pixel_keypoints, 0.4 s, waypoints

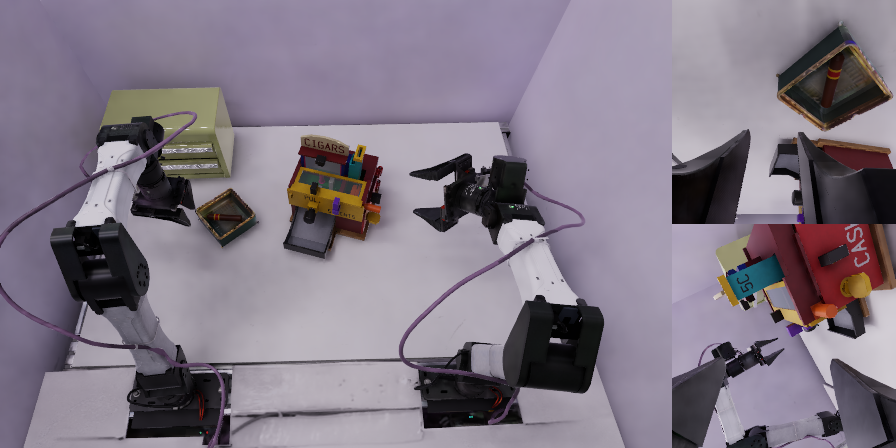R 179 -69 897, -61 -31 73, 18 85 50, 87. L -340 -21 944, -5 50 86, 6 -86 51, 40. Camera 958, 1 -51 -86

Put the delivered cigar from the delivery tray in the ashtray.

done
